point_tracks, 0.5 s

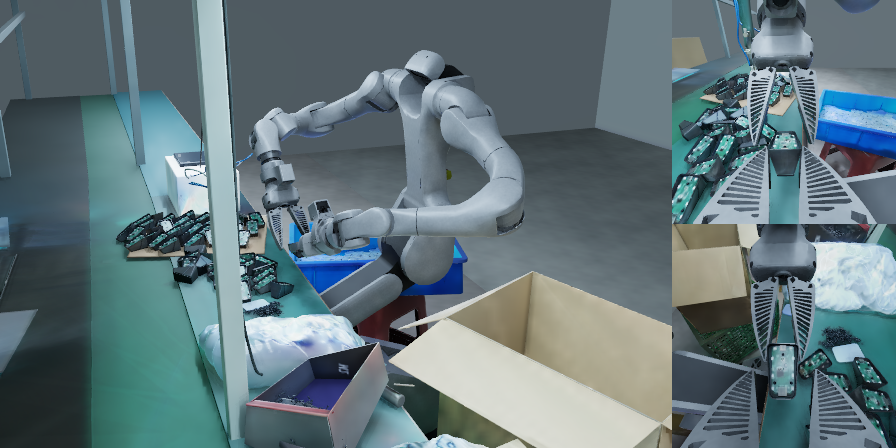R -115 51 1904, 28 92 -28, -90 15 -42, 73. L -94 64 1869, -39 16 91, 90 -15 41, 39. Camera 818, 0 -94 -34
0: (283.0, 202.8, 1.938)
1: (309.7, 239.8, 1.924)
2: (278.5, 245.2, 1.885)
10: (317.3, 241.6, 1.760)
11: (311.1, 246.0, 1.881)
12: (290.9, 249.6, 1.857)

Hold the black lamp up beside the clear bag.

0: (283.9, 203.8, 1.931)
1: (310.6, 241.2, 1.917)
2: (278.7, 246.6, 1.879)
10: (339.5, 249.6, 1.676)
11: (317.5, 256.2, 1.781)
12: (311.0, 257.4, 1.769)
